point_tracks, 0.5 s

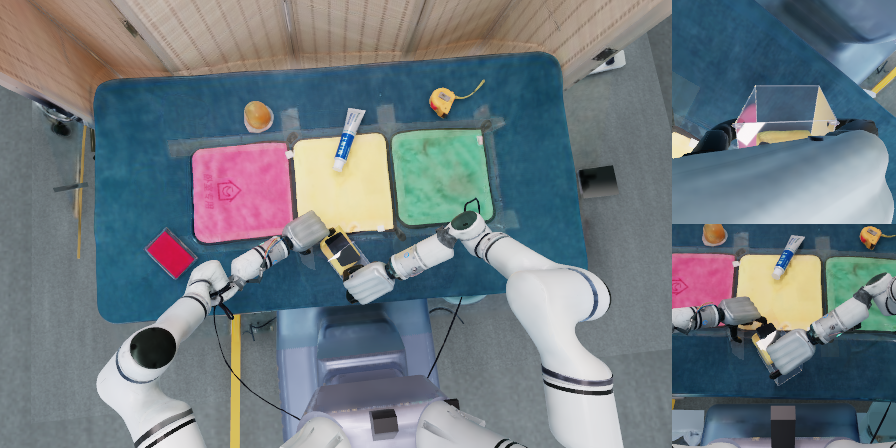R 69 143 808, 0 11 99, -77 64 -7, 81, tips -13 79 141, -19 146 151, -26 80 94, -40 82 78, -56 83 70. L -50 55 865, 28 46 84, 80 -60 7, 63, tips 15 87 133, 31 139 147, 28 78 83, 42 83 73, 66 78 80. Camera 884, 0 -12 -99
0: (366.9, 281.9, 0.689)
1: (377.0, 266.0, 0.811)
2: (347.5, 291.1, 0.804)
3: (-0.013, 0.079, 0.141)
4: (-0.019, 0.146, 0.151)
5: (-0.026, 0.080, 0.094)
6: (-0.040, 0.082, 0.078)
7: (-0.056, 0.083, 0.070)
10: (302.5, 223.7, 0.764)
11: (330.0, 234.6, 0.868)
12: (306.4, 252.5, 0.863)
13: (0.015, 0.087, 0.133)
14: (0.031, 0.139, 0.147)
15: (0.028, 0.078, 0.083)
16: (0.042, 0.083, 0.073)
17: (0.066, 0.078, 0.080)

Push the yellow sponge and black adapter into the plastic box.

0: (366.9, 281.9, 0.688)
1: (373.9, 268.6, 0.811)
2: (350.6, 288.5, 0.805)
10: (310.1, 233.3, 0.779)
11: (342.4, 248.8, 0.865)
12: (316.2, 268.4, 0.859)
